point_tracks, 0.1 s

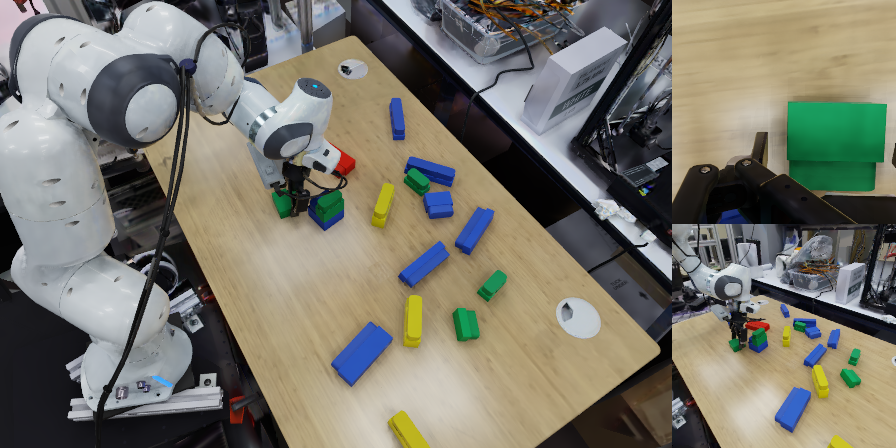R -119 -56 1162, -24 60 76, -39 -78 49, 88. Camera 978, 0 -53 -85
0: (296.1, 167.6, 1.070)
1: (295.3, 218.0, 1.135)
2: (280.6, 185.2, 1.189)

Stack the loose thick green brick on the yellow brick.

0: (297.7, 167.1, 1.072)
1: (296.8, 217.4, 1.137)
2: (281.9, 184.6, 1.190)
